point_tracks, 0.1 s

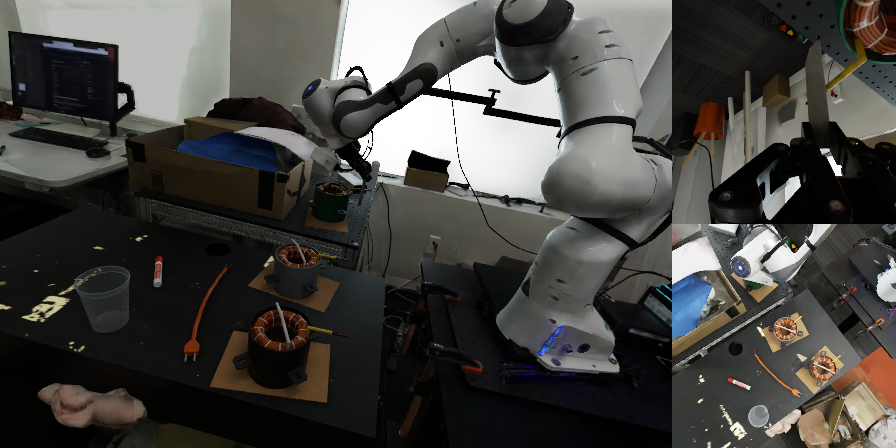R 99 -156 1072, 47 57 67, -49 -46 74, 19. Camera 572, 16 -88 -44
0: (349.7, 150.2, 0.991)
1: (369.4, 178.7, 1.057)
2: (362.7, 174.4, 1.086)

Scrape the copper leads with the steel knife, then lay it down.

0: (356.7, 151.4, 0.996)
1: (374.9, 177.8, 1.069)
2: (371.3, 175.7, 1.084)
